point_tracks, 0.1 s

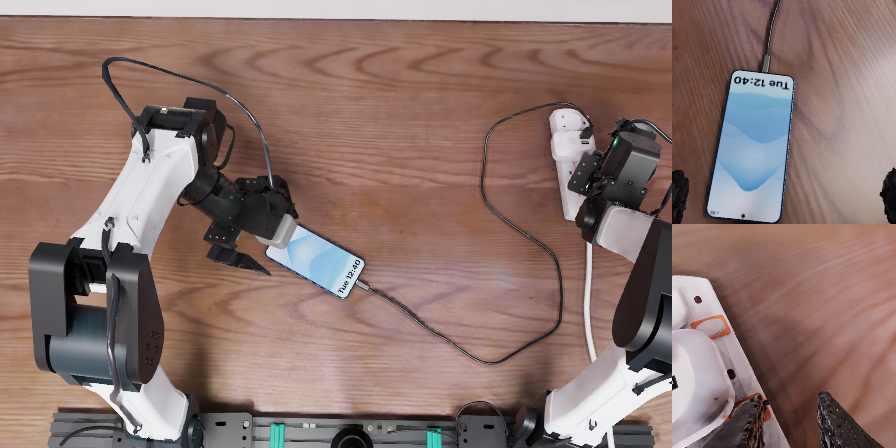R 458 -101 948, 38 -40 83, 89 39 -22, 23. L -85 26 810, 58 51 63, -42 85 -31, 91. Camera 910, 0 -33 -95
0: (608.3, 189.6, 0.848)
1: (594.2, 159.8, 0.953)
2: (619.8, 169.2, 0.943)
10: (217.4, 196.6, 0.735)
11: (259.3, 275.8, 0.793)
12: (293.8, 209.2, 0.828)

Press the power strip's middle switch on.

0: (605.8, 188.9, 0.850)
1: (591.4, 159.2, 0.954)
2: (617.6, 168.6, 0.945)
10: (217.3, 196.5, 0.735)
11: (259.2, 275.9, 0.793)
12: (293.9, 208.9, 0.827)
